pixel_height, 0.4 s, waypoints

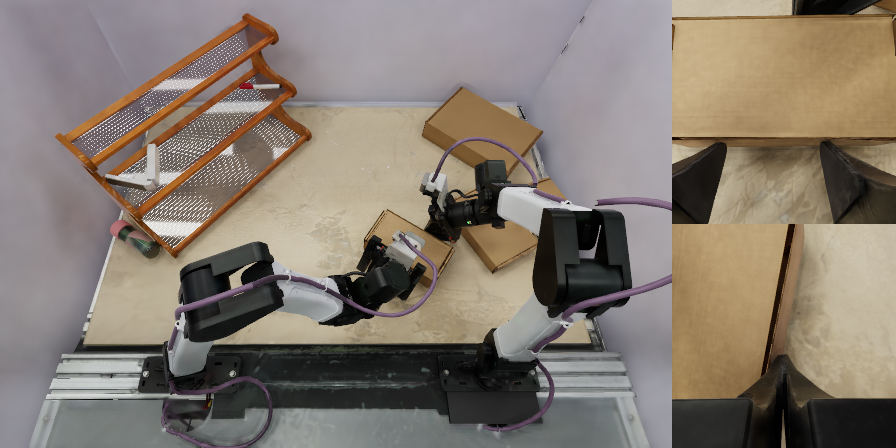R 218 817 429, -74 65 18, 38 18 91, 0. L 138 822 351, 48 44 76, 83 5 -56, 77. Camera 861, 0 88 48, 100 -1 0

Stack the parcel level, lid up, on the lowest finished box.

R440236039499524501500 L410264043502527491500
